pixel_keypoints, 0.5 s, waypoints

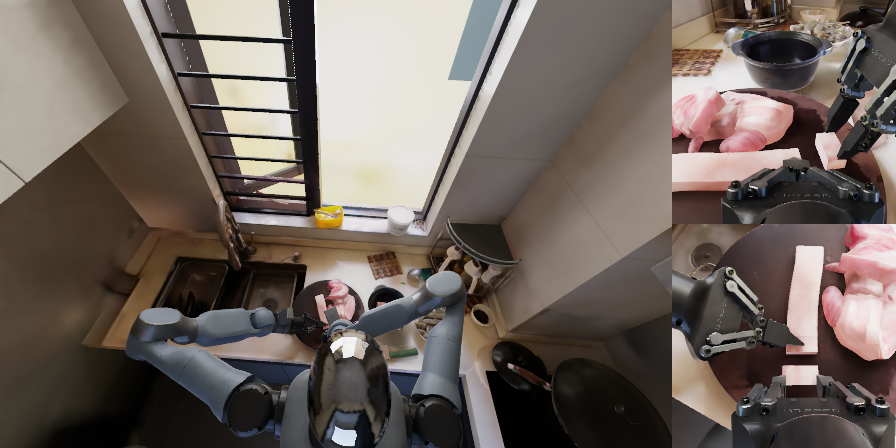R -24 458 1111, -15 36 92, 92 -28 26, 32. L -43 438 1150, 79 25 56, 21 75 -63, 0. Camera 1433, 2 -64 -76

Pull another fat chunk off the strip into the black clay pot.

R498662488490664491499659488 L466648500
